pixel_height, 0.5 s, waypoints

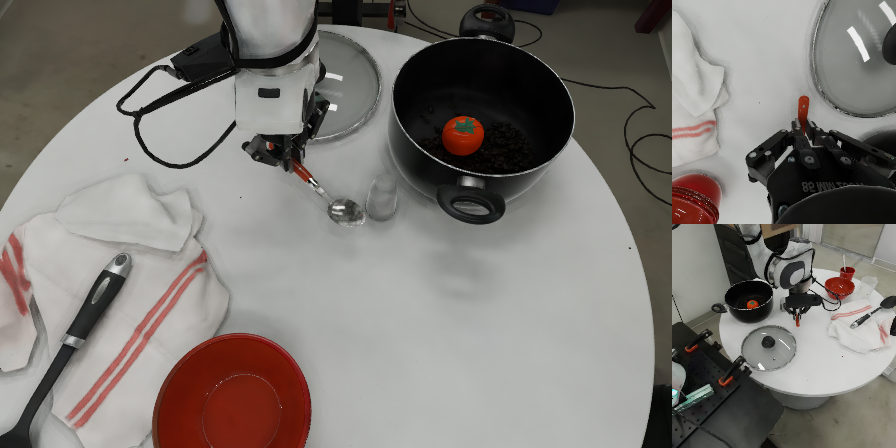R -61 504 354, -1 100 2, 73 -1 68, 14. Camera 549, 0 89 45, 100 0 0

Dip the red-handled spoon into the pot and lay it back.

R295179016498500498486
